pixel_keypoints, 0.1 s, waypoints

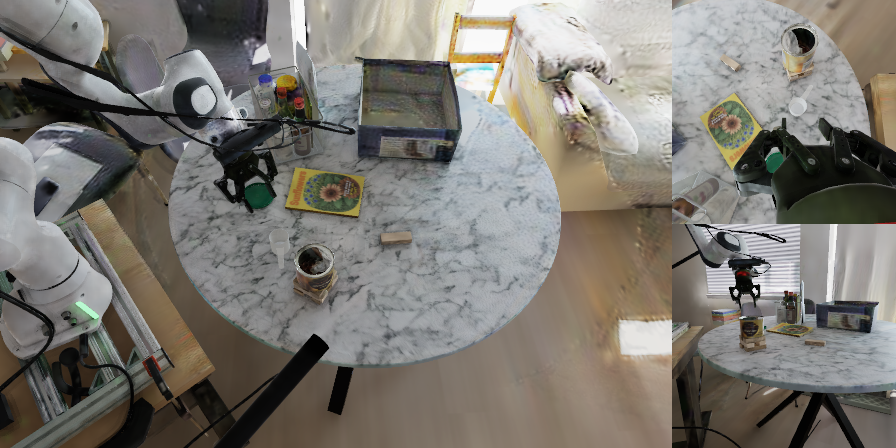R -168 -51 1051, 37 79 49, -75 57 -34, 61. Camera 942, 0 -60 -80

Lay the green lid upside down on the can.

R396387554438437540409468536
